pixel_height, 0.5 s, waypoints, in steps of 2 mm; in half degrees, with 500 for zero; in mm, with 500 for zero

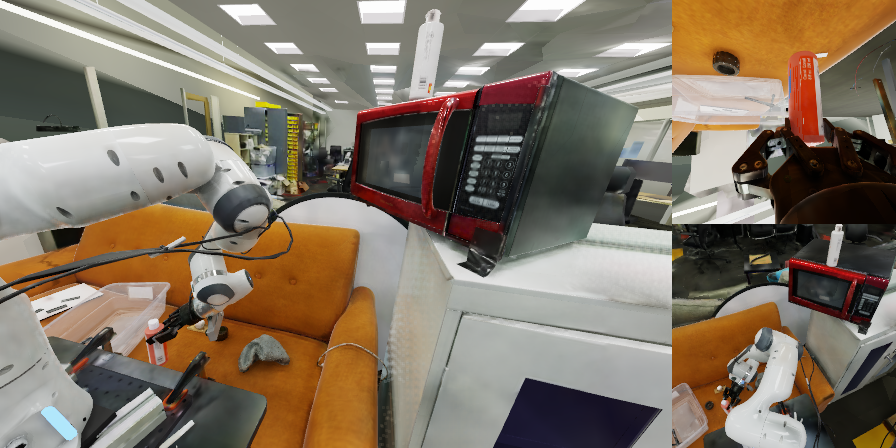R -546 632 600, -83 50 -25, 25 -6 -97, 51. Camera 817, 2 34 94, 100 -7 0

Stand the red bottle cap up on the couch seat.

R159350060504499501461
